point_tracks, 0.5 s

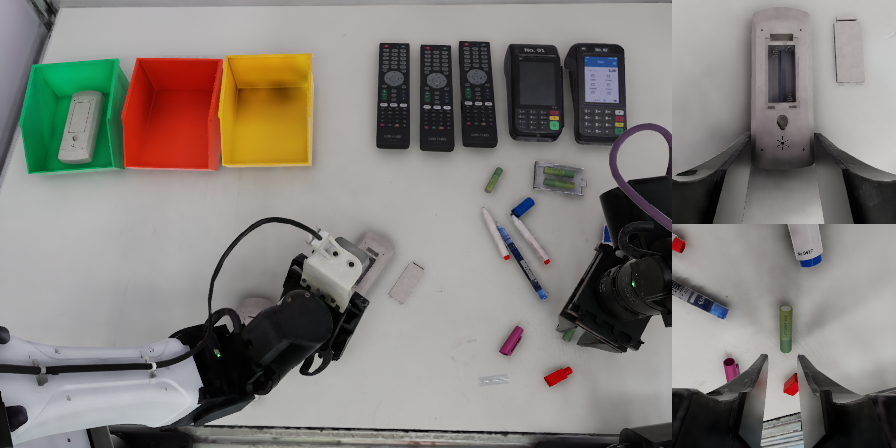R 300 129 664, 8 27 96, 83 52 -21, 24. L 0 103 707, 51 -38 78, 80 53 -27, 49. Camera 703, -4 -42 -91
0: (618.3, 318.7, 0.549)
1: (560.9, 318.1, 0.669)
2: (593.5, 337.9, 0.660)
10: (283.2, 352.8, 0.613)
11: (357.3, 316.7, 0.697)
12: (315.5, 287.1, 0.716)

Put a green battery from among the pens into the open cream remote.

0: (607.7, 312.9, 0.572)
1: (558.8, 323.1, 0.689)
2: (586.5, 338.8, 0.679)
10: (283.0, 353.0, 0.613)
11: (351.4, 312.8, 0.700)
12: (320.8, 291.1, 0.713)
